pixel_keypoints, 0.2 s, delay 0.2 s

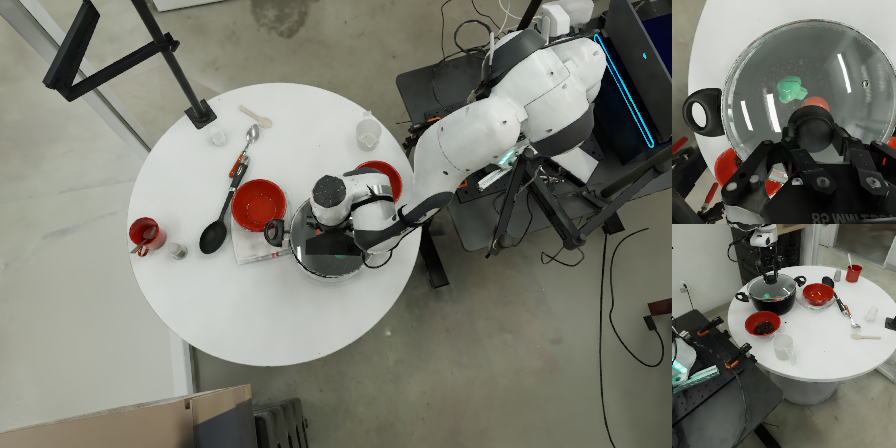R -7 15 1318, 2 25 97, -100 -4 4, 47. Camera 1430, 0 -27 -96

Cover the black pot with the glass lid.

R495491502501509502490509501
